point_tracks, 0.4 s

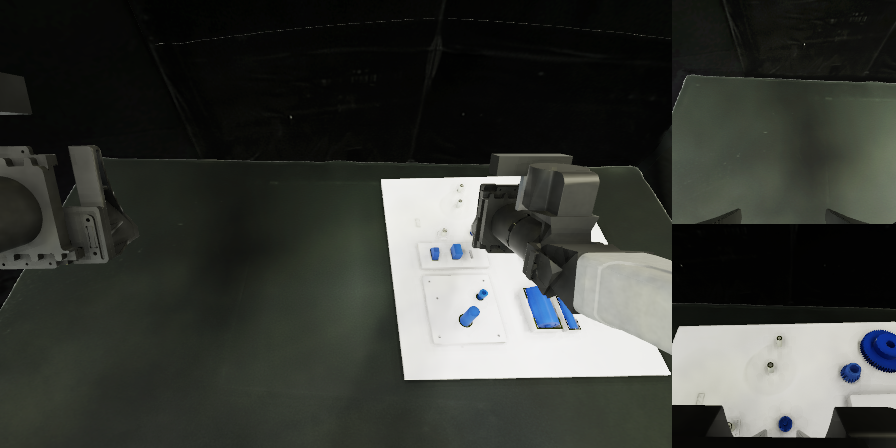R 251 10 578, 2 -33 94, 100 1 -2, 25. L -260 11 365, 1 -25 97, 100 -2 -2, 73. Camera 539, -2 -56 -83
0: (516.1, 259.9, 0.465)
1: (469.0, 230.0, 0.579)
2: (495.7, 230.1, 0.578)
10: (-17.6, 279.2, 0.249)
11: (138.6, 233.4, 0.364)
12: (54.1, 235.1, 0.366)

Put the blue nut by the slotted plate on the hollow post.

0: (518.2, 256.4, 0.464)
1: (470.3, 227.0, 0.578)
2: (497.6, 227.2, 0.577)
10: (-17.5, 279.2, 0.249)
11: (138.7, 233.6, 0.364)
12: (54.2, 235.2, 0.366)
